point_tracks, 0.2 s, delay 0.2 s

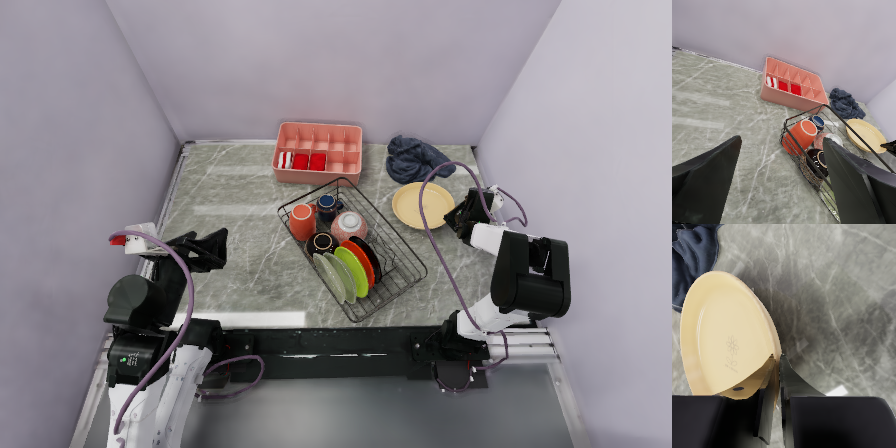R 365 -24 956, 21 -29 94, 69 72 7, 6. L -276 20 628, 11 -87 49, 91 -11 -39, 86. Camera 857, 2 -51 -86
0: (457.2, 227.6, 0.844)
1: (448.1, 213.5, 0.955)
2: (453.4, 219.3, 0.957)
10: (183.8, 289.2, 0.569)
11: (223.7, 230.9, 0.607)
12: (185.8, 235.7, 0.649)

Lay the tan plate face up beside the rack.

0: (454.5, 227.3, 0.857)
1: (445.9, 212.7, 0.967)
2: (449.6, 217.4, 0.969)
10: (183.7, 289.2, 0.569)
11: (223.7, 230.9, 0.607)
12: (185.8, 235.6, 0.648)
